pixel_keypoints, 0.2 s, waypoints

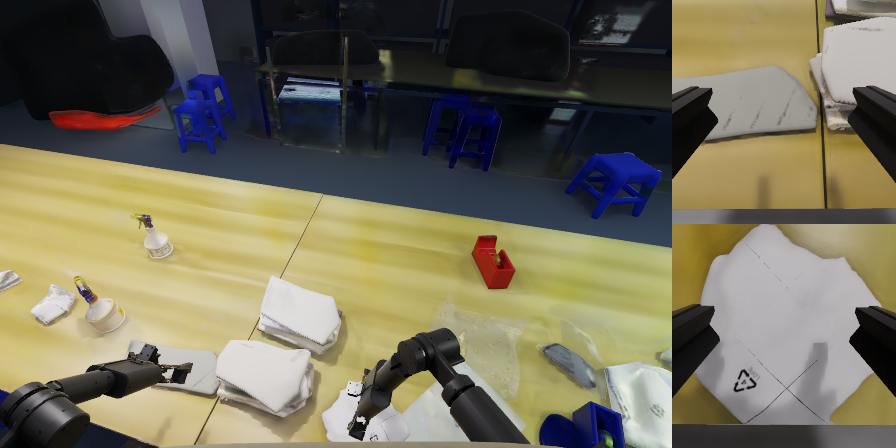R 51 467 806, -24 68 69, 30 -62 72, 78. L -401 343 792, 16 24 96, 97 16 -20, 78. Base. Camera 962, -1 -76 -66

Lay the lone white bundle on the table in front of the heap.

R533760519515802532522761503 L303721500357714500323699500
